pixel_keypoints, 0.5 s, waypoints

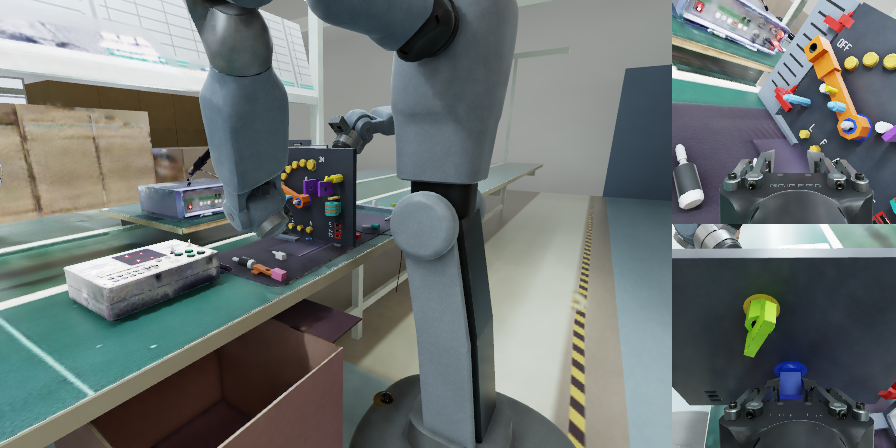R -63 -70 988, -45 81 -37, -77 -14 62, 24. L -146 5 888, -3 14 99, 79 -61 11, 39. Camera 309, 0 -97 -24

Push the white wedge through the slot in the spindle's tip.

R497415500480463507475463492 L453499510454511506435525491
